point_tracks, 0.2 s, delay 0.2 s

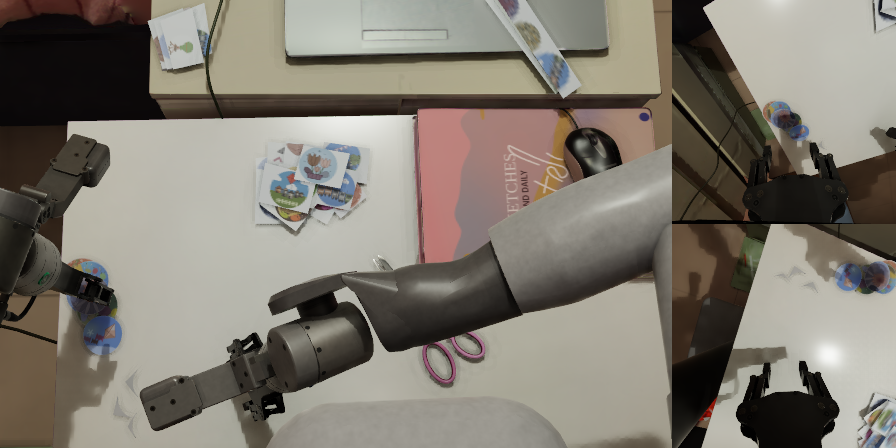R -102 176 1033, -35 28 90, -38 -92 14, 42. L -284 67 1003, 0 21 98, 95 30 -6, 56. Camera 1098, 0 -21 -98
0: (275.7, 368.0, 0.926)
1: (254.3, 409.1, 1.029)
2: (234.2, 356.9, 1.038)
10: (38.1, 267.6, 0.885)
11: (105.3, 296.9, 1.000)
12: (39.9, 275.2, 1.005)

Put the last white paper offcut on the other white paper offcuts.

0: (300.3, 349.5, 0.925)
1: (305.3, 384.7, 1.037)
2: (274.8, 337.4, 1.045)
10: (37.9, 267.8, 0.885)
11: (105.6, 297.1, 1.000)
12: (39.2, 275.2, 1.005)
